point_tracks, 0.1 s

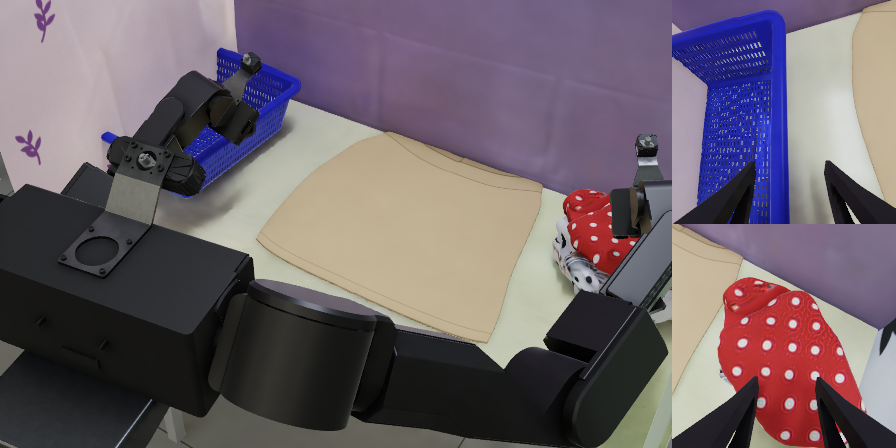R 441 -7 1299, 13 12 98, 99 -3 -13, 45. L -169 -176 1537, 24 13 96, 78 56 -27, 53. Base. Camera 1027, 0 -75 -66
0: (655.5, 207.9, 1.181)
1: (614.3, 220.0, 1.303)
2: (659.9, 218.5, 1.295)
10: (212.5, 104.5, 1.422)
11: (254.4, 133.6, 1.527)
12: (222.7, 111.4, 1.547)
base: (0.000, 0.000, 0.000)

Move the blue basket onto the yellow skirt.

0: (655.4, 207.8, 1.181)
1: (613.8, 220.0, 1.304)
2: (660.4, 218.4, 1.295)
10: (212.8, 104.6, 1.422)
11: (255.0, 133.4, 1.528)
12: (223.1, 111.1, 1.548)
